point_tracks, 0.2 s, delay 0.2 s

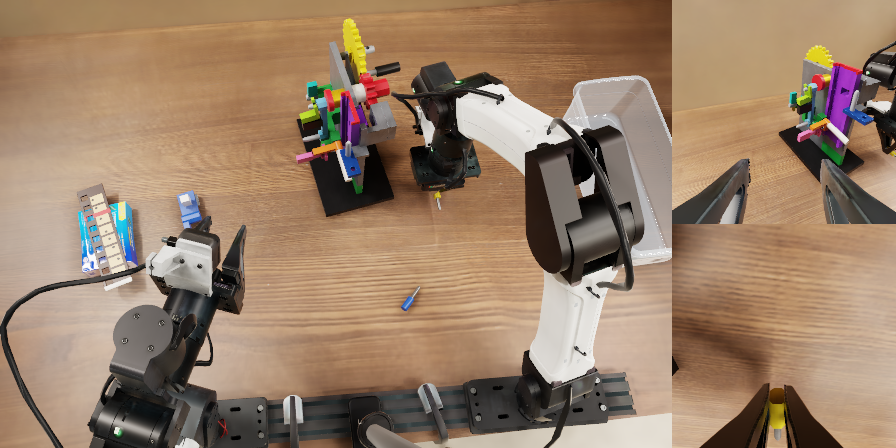R 171 -63 950, 0 40 92, 99 -14 6, 10. L -141 9 691, 26 -84 48, 97 24 -11, 44. Camera 891, -1 -37 -93
0: (448.7, 150.7, 0.840)
1: (427.2, 188.5, 0.949)
2: (444.2, 186.2, 0.951)
10: (185.7, 320.0, 0.634)
11: (247.4, 237.6, 0.688)
12: (199.3, 225.3, 0.695)

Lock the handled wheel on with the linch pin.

0: (474.8, 110.9, 0.748)
1: (433.2, 139.9, 0.860)
2: (444.5, 137.2, 0.866)
10: (185.9, 320.0, 0.634)
11: (247.8, 237.6, 0.688)
12: (199.1, 225.2, 0.695)
